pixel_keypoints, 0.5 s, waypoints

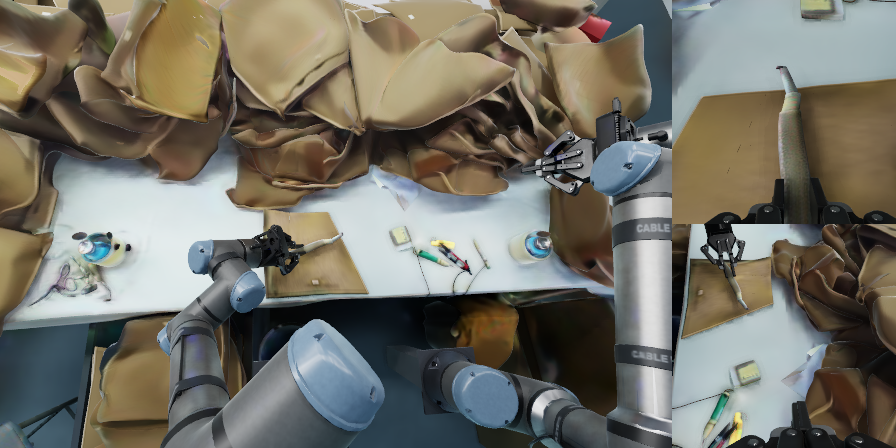R 399 -110 669, -64 7 76, 7 -98 16, 0. L -106 77 951, 62 1 78, 32 91 -27, 20. Camera 988, 3 -29 -96

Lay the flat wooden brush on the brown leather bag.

R764401500691428500691414500 L430546515462547516460538510
